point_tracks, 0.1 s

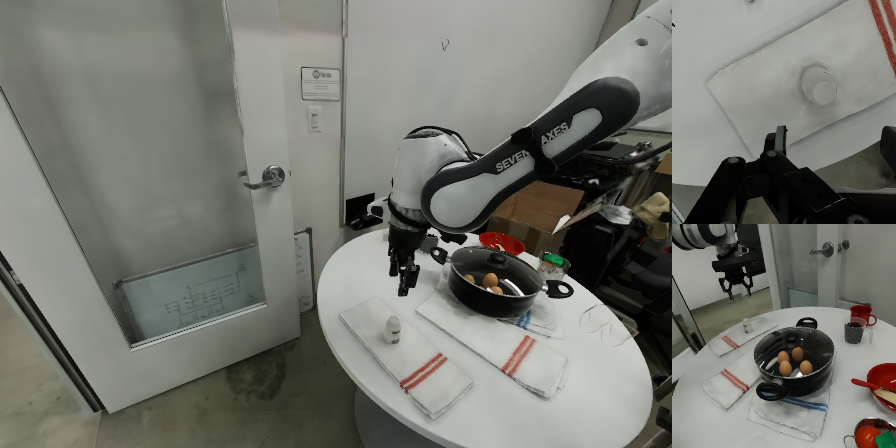R 145 141 637, -2 88 47, 9 47 -88, 66. Camera 602, 2 -88 -47
0: (404.3, 240.3, 0.581)
1: (392.4, 272.5, 0.675)
2: (403.0, 296.6, 0.600)

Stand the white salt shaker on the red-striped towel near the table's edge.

0: (403.0, 240.3, 0.583)
1: (391.1, 272.4, 0.677)
2: (401.7, 296.6, 0.601)
